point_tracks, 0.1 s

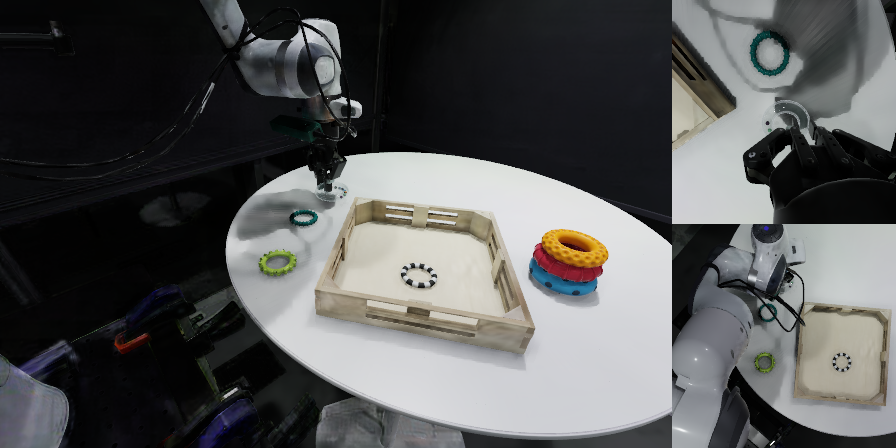R -31 -97 790, 0 86 51, -68 -37 63, 23. Camera 361, 0 -85 -52
0: (322.6, 137.9, 0.728)
1: (329.6, 188.2, 0.777)
2: (318.3, 183.1, 0.803)

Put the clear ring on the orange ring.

0: (334.9, 112.5, 0.672)
1: (338.0, 167.1, 0.728)
2: (332.1, 164.9, 0.740)
